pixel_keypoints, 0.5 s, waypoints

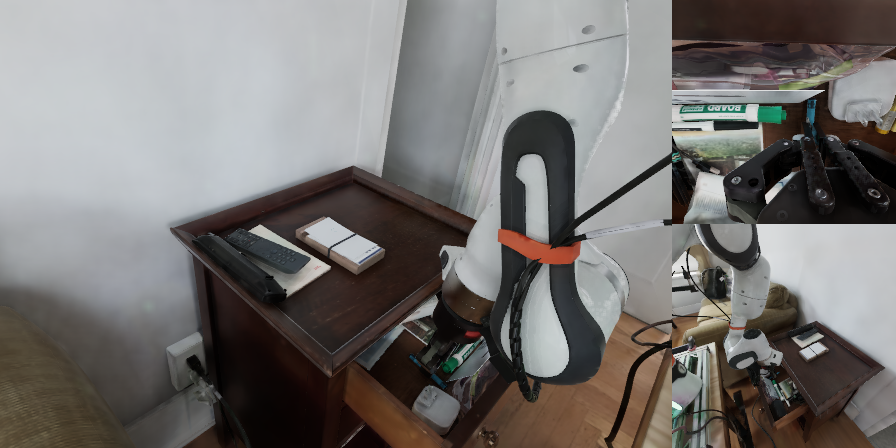R 153 236 660, -20 77 60, -70 32 -64, 7. Camera 443, 7 -85 -52

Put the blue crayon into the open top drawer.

R621646497600703505586725490
